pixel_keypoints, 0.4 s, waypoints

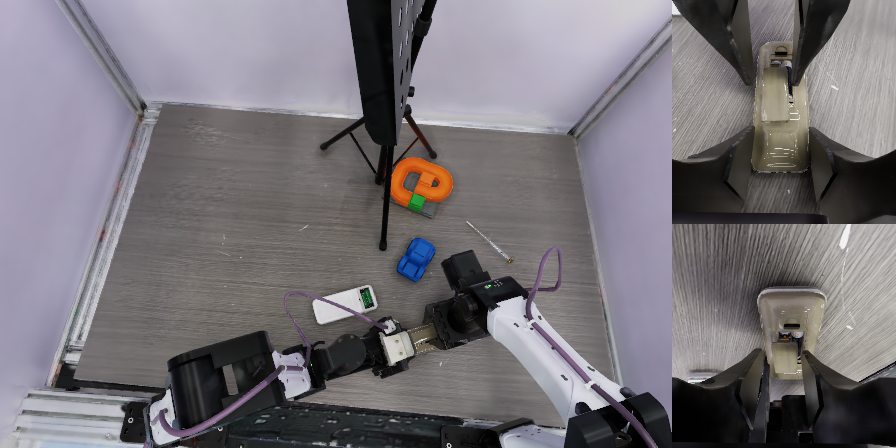R 199 218 841, -2 39 92, 26 89 -37, 37. L 146 247 847, 92 -13 36, 27 88 -38, 49. Camera 892, 1 -40 -92

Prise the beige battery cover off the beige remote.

R612644501595652493598666509 L518700502572688514567668495
